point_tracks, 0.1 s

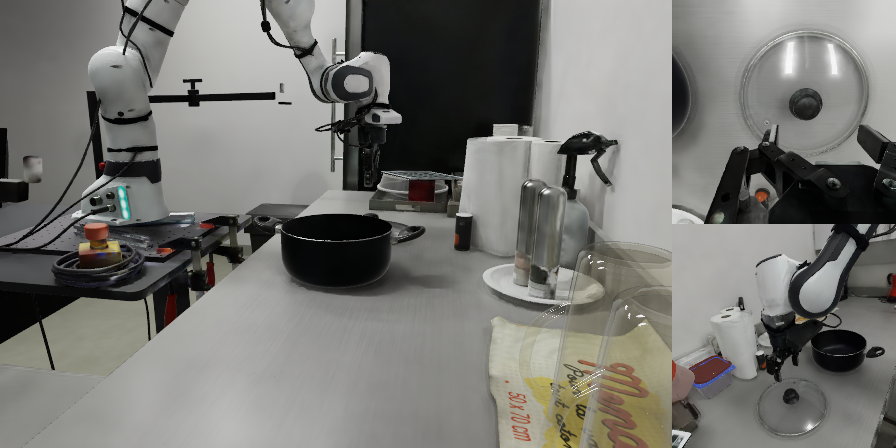R 95 -108 1433, -1 97 24, 20 -24 95, 87. Camera 388, 0 -97 -24
0: (372.0, 140.6, 1.404)
1: (368.0, 188.0, 1.382)
2: (373.3, 181.6, 1.484)

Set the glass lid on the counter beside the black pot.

0: (371.9, 140.0, 1.404)
1: (367.9, 187.5, 1.382)
2: (373.3, 181.0, 1.484)
